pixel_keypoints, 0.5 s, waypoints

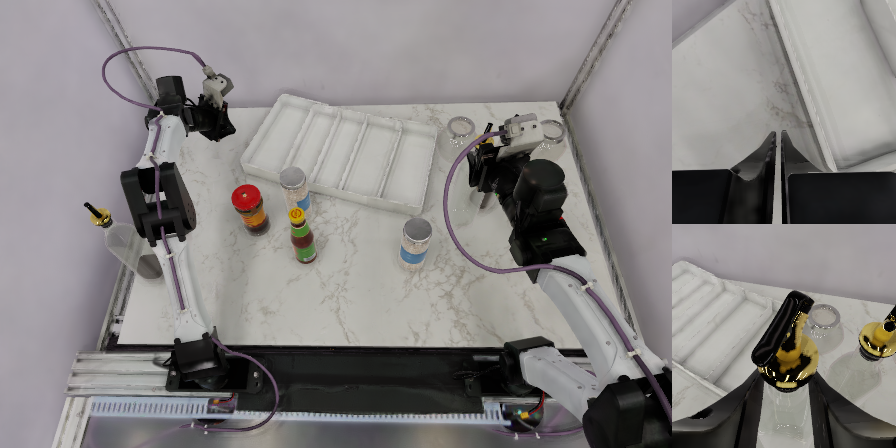R 273 -136 828, -19 -80 57, 98 -20 5, 28. L -274 -251 1150, 56 -26 79, 76 54 -37, 0. Camera 949, -5 -50 -87

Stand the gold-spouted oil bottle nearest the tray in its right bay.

R670459490639384483649380482
